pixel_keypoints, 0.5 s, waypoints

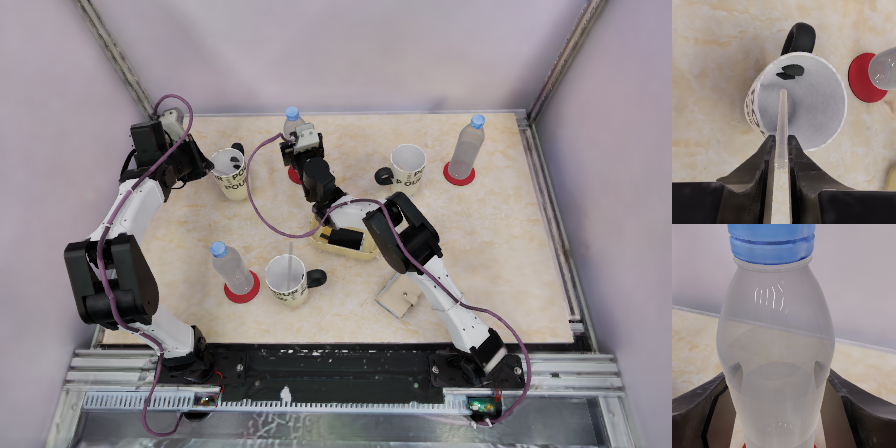R -101 -225 1064, -30 -89 33, 95 -28 10, 53. L -315 -146 1001, 21 -41 89, 94 -18 -30, 9. Camera 966, -4 -48 -88

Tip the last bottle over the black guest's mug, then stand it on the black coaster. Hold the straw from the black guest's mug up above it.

R475434511451381510473371510 L345434499382407495362415504
